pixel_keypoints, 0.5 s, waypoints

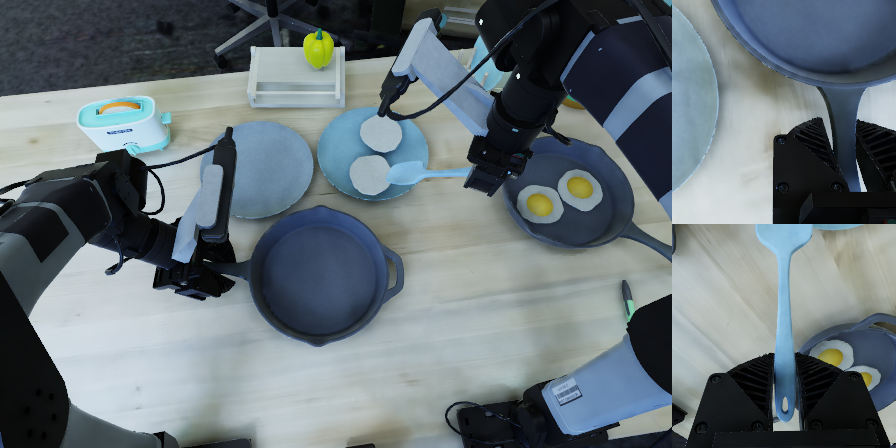R 202 -70 576, 1 36 93, 40 -86 32, 17. L -166 76 646, 54 37 75, 0 90 -44, 21. Camera 655, 0 -41 -91

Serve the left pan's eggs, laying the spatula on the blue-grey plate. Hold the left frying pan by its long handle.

R592405486561454505571440491 L227708327321689385315671370
